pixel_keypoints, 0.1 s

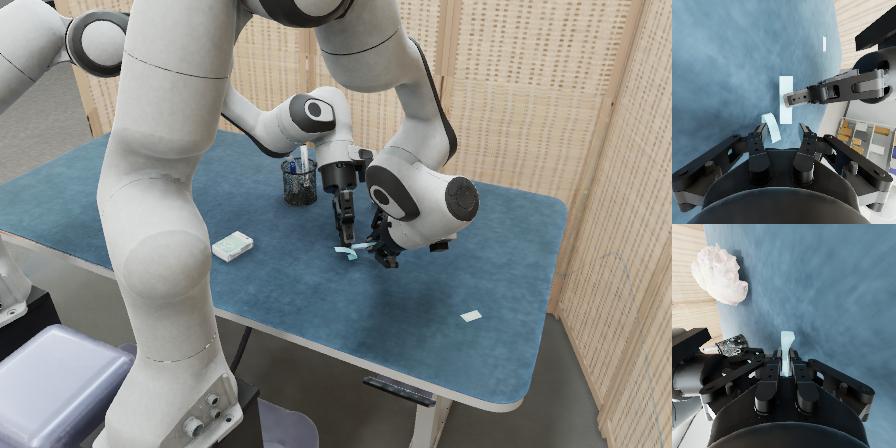R 77 42 1103, -35 24 90, 10 97 -22, 10. L 23 30 1121, 13 97 -19, 12 -21 -97, 50. Camera 691, 0 -83 -55

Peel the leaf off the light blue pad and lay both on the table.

R561511501534525500536538502 L505437497514513501511521496
